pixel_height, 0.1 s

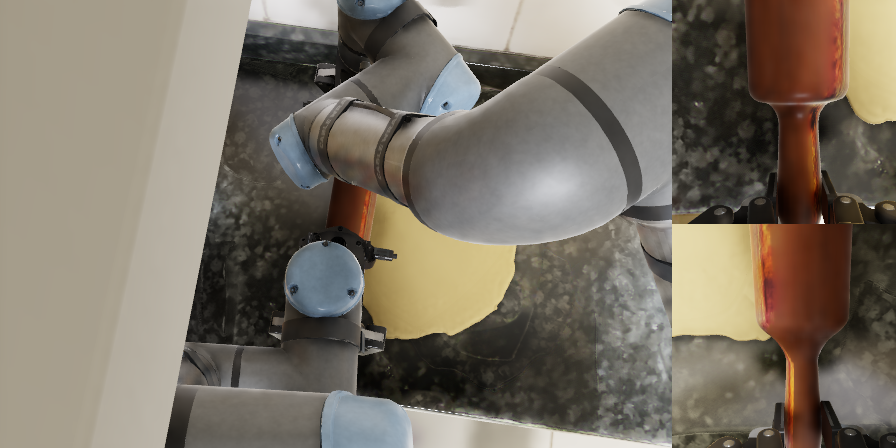R 42 1273 576, 1 100 -1, -99 1 16, 28. L -9 1276 259, 1 100 -1, 99 -1 -16, 30. Camera 1336, 0 95 31, 100 0 0

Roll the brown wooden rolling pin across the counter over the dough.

R364109055500499501473 L330344053500499501471
